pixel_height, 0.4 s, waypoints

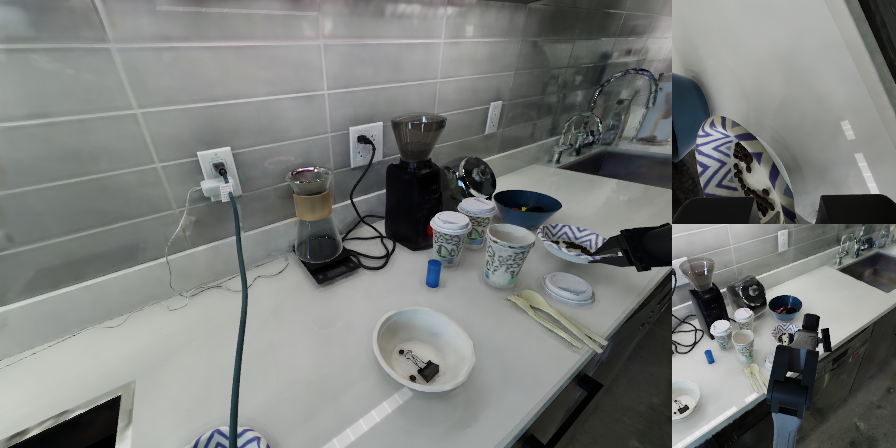R 528 376 476, 0 75 66, 1 66 -75, 9. Camera 433, -3 47 88, 100 7 0

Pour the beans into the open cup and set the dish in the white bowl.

R596250073506500498491
